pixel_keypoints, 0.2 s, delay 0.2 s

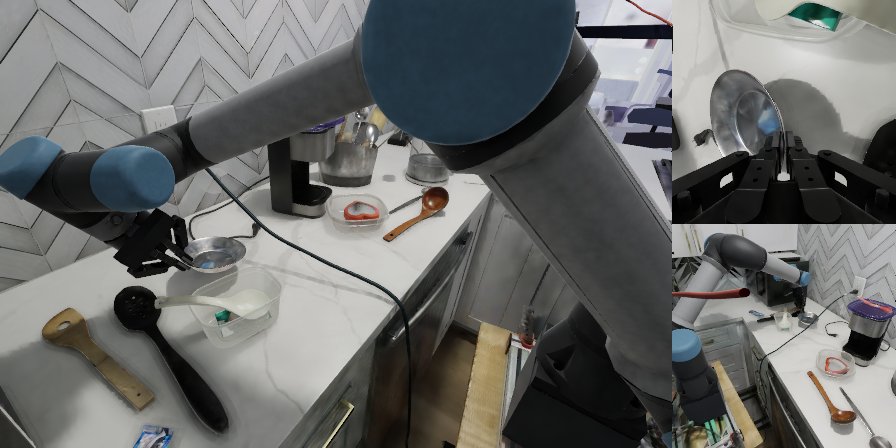R -297 72 627, 26 50 82, -50 80 -33, 4. Camera 472, 3 -86 -52

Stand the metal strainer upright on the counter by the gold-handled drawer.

R303525516353561512347573515
